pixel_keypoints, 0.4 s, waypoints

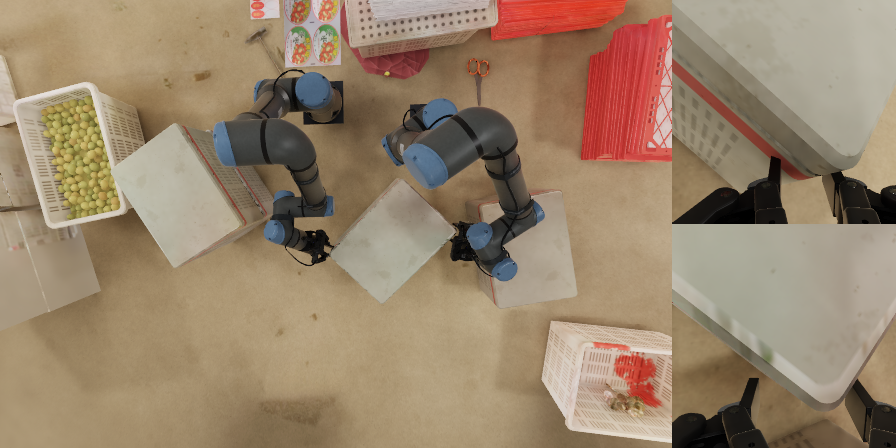R 453 31 1376, -22 -36 91, 7 -93 -35, 60. L -22 109 1447, 63 27 72, -13 96 -25, 30. Camera 1617, -11 13 -99

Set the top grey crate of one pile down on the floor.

R634531503614523501618500504 L475530501495543503495536498
